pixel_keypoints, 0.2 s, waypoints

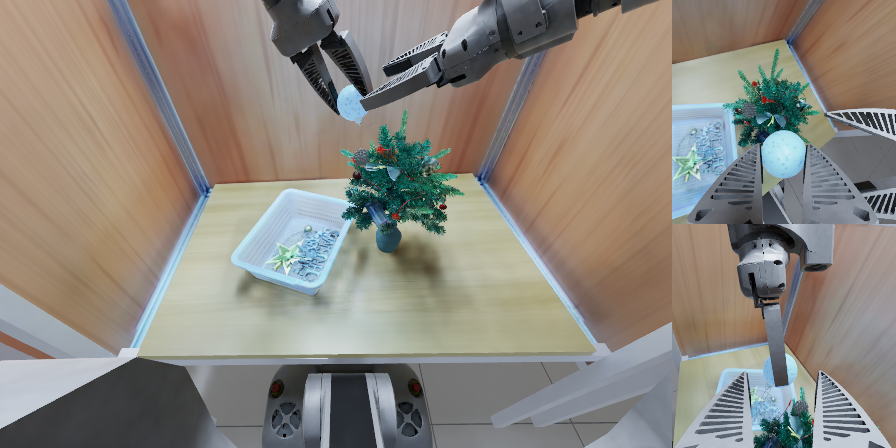R 72 -225 439, -69 3 72, 44 -78 45, 88. L 28 -220 481, 53 53 66, 78 0 -63, 58. Base. Head 0 45. Camera 679, -1 -71 -71

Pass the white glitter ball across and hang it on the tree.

R609248531525330524550273527 L476216500531307507501324493 B500500500
